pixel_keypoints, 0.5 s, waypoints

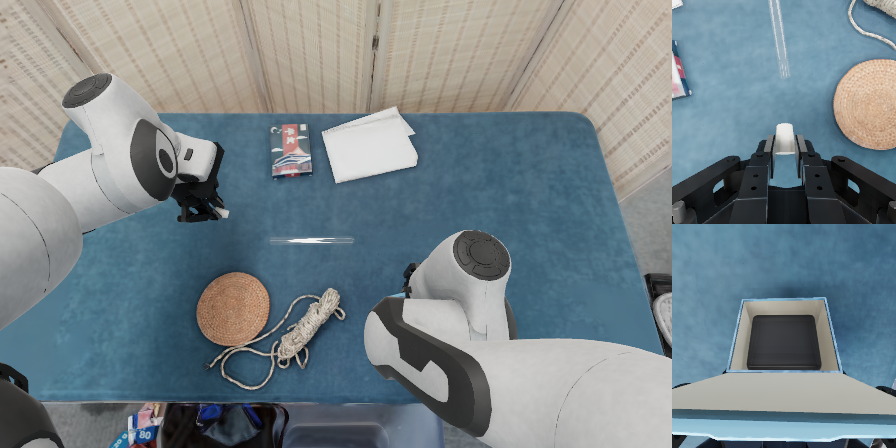R 144 168 768, -9 40 91, 7 91 -40, 67. L -241 -31 782, 22 42 88, -15 91 -39, 18. Camera 858, -1 -39 -92

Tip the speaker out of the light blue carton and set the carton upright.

R638601536590606501595642523 L346429500378483505381470496
